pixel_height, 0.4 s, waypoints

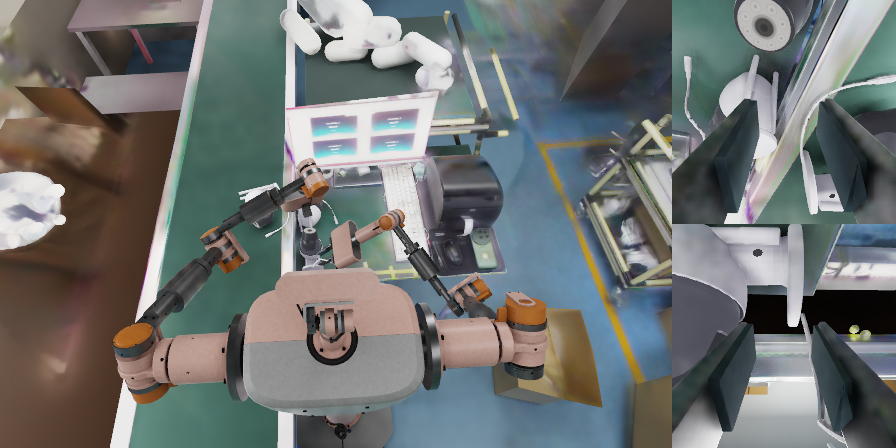R -80 1202 558, -73 68 -9, 12 0 -99, 31. L -147 1093 684, -16 98 11, -91 -10 -41, 32. Camera 1309, -2 87 50, 100 3 0

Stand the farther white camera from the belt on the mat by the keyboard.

R322259105500500500500 L291205197531494516499
